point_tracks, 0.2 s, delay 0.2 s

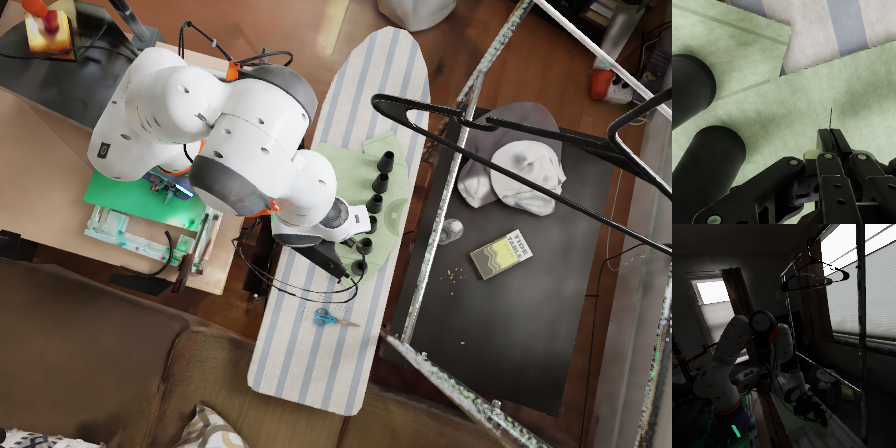R -6 33 1257, 1 17 99, -83 -55 10, 1. Camera 1425, 0 -16 -99
0: (333.3, 228.9, 1.139)
1: (337.1, 237.6, 1.256)
2: (331.0, 233.5, 1.258)

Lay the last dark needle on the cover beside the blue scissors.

0: (324.4, 247.4, 1.116)
1: (327.7, 254.5, 1.234)
2: (322.9, 249.1, 1.236)
